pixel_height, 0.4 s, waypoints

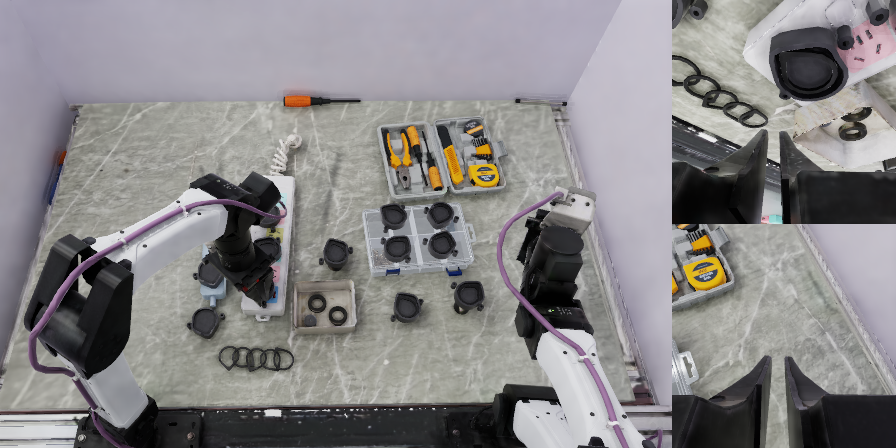R 370 812 470, 36 29 89, 93 -7 -36, 11. L -124 890 381, 1 100 -6, 69 4 72, 9. Camera 976, 1 86 51, 100 -1 0

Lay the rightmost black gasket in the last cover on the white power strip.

R544231164500500500499 L268337076503558500501
